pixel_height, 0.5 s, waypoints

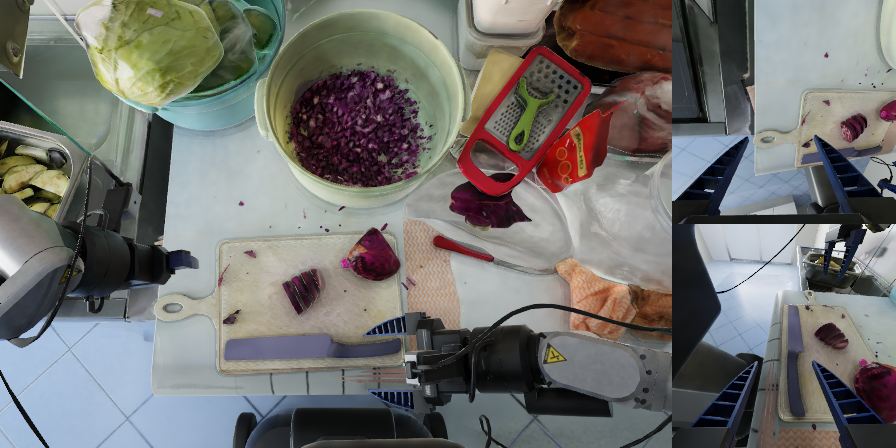R 60 815 -21, -84 53 -4, -8 -5 100, 78. L -271 807 116, 23 97 6, 97 -23 12, 97. Camera 895, 0 97 24, 100 0 0

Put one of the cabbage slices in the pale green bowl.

R305307064519452459501 L165273087500500500501
